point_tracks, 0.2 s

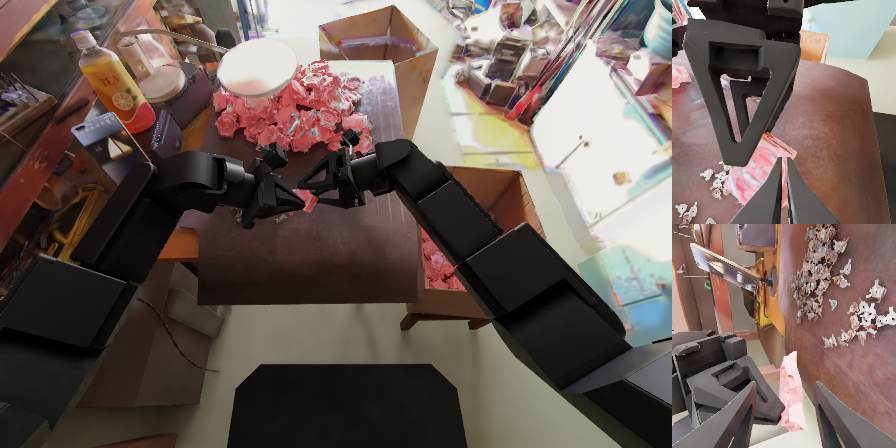R -48 -61 551, -93 24 28, 36 42 84, 44. L -67 -36 528, 80 17 58, 18 85 -50, 3. Base. Camera 921, 0 -50 -86
0: (372.5, 172.1, 0.517)
1: (301.9, 181.6, 0.524)
2: (316.8, 199.2, 0.577)
10: (230.1, 187.2, 0.459)
11: (298.9, 209.2, 0.522)
12: (297.4, 198.5, 0.534)
base: (0.000, 0.000, 0.000)

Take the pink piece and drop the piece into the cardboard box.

0: (372.6, 172.3, 0.517)
1: (307.4, 188.0, 0.542)
2: (312.0, 193.5, 0.559)
10: (230.2, 187.1, 0.459)
11: (298.8, 208.4, 0.523)
12: (297.5, 199.2, 0.533)
